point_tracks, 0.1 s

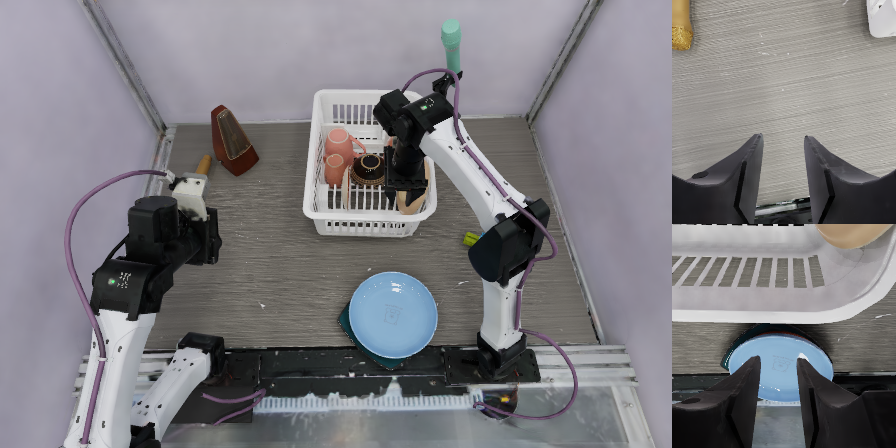R 138 -54 886, 0 35 93, 100 2 0, 29. L -245 28 789, 13 -34 93, 99 12 -9, 33. Camera 958, -2 -50 -87
0: (409.3, 172.6, 0.774)
1: (388.5, 198.6, 0.886)
2: (411.1, 199.1, 0.886)
10: (178.3, 265.9, 0.677)
11: (222.0, 240.4, 0.786)
12: (195.6, 236.9, 0.791)

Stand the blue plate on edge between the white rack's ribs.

0: (380.9, 209.5, 0.756)
1: (374.0, 230.6, 0.872)
2: (398.7, 226.5, 0.864)
10: (178.4, 266.1, 0.677)
11: (221.9, 240.5, 0.786)
12: (195.8, 237.1, 0.791)
